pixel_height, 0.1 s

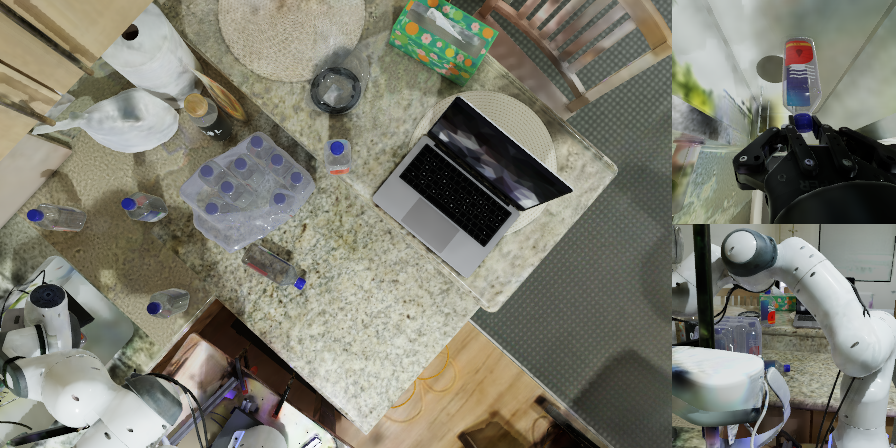R -825 1279 -291, -48 70 -52, 73 -1 -68, 30. Camera 1481, 0 100 5, 100 0 0

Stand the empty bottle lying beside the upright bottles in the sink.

R045349187501498500470
